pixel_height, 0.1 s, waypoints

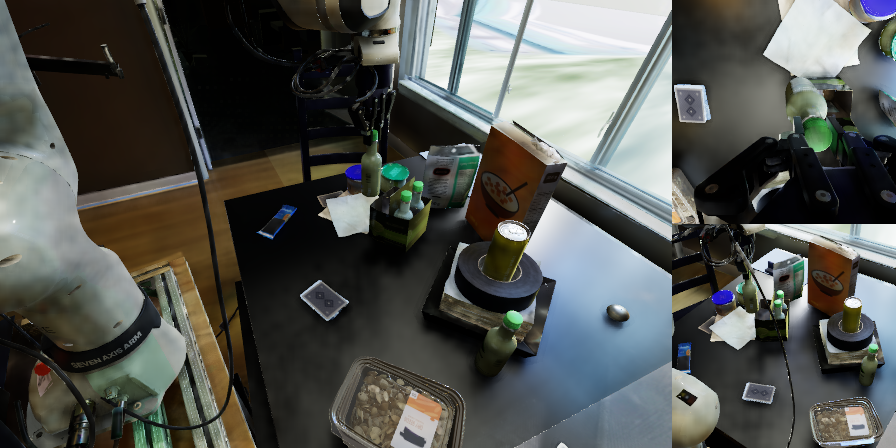R 73 334 684, 2 100 0, 67 -2 74, 26. Camera 627, -1 65 76, 100 2 0

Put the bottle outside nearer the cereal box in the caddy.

R397126305499497503475
